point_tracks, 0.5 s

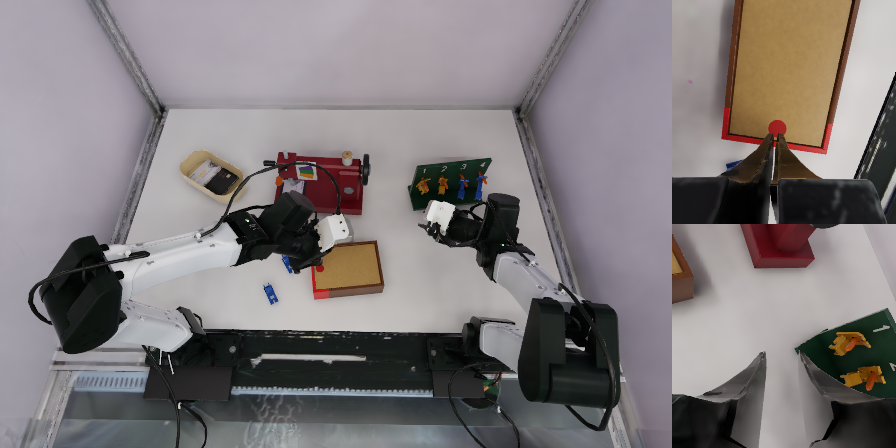R 212 -12 874, -74 -31 59, 36 -93 -5, 24. L -38 79 838, 62 23 75, 25 85 -47, 0. Camera 874, -1 -48 -88
0: (475.9, 236.0, 0.803)
1: (423.0, 227.7, 0.875)
2: (429.9, 210.2, 0.873)
10: (279.6, 249.7, 0.749)
11: (319.9, 263.2, 0.834)
12: (317.9, 255.3, 0.843)

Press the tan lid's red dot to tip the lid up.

0: (467.8, 238.9, 0.787)
1: (412.5, 236.0, 0.853)
2: (421.3, 220.3, 0.872)
10: (279.9, 250.9, 0.750)
11: (320.5, 264.3, 0.835)
12: (318.5, 256.4, 0.844)
